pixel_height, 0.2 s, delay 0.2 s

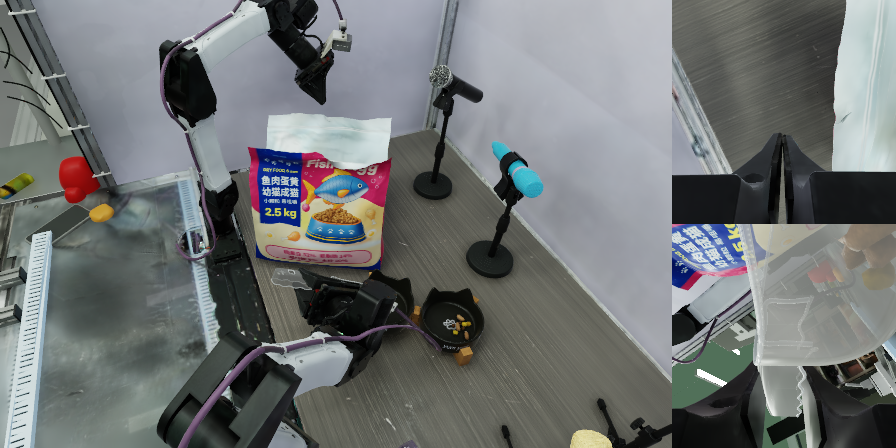R -62 677 512, -40 28 87, -37 82 -44, 26. L -32 562 977, 65 75 -5, -3 -4 -100, 0. Camera 843, 0 72 70, 100 0 0

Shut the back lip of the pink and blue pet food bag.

R315272180493498526474 L327115223501500495500
